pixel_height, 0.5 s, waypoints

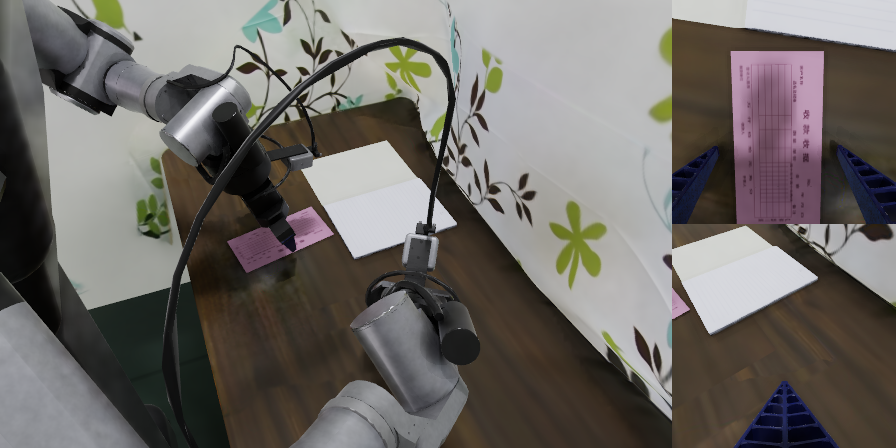R 120 638 472, 16 57 80, 98 0 -19, 0. L -100 673 638, 30 94 18, 52 0 -85, 103. Camera 702, 0 72 69, 100 0 0

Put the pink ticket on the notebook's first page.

R415292064500500500501 L281235012500500500500
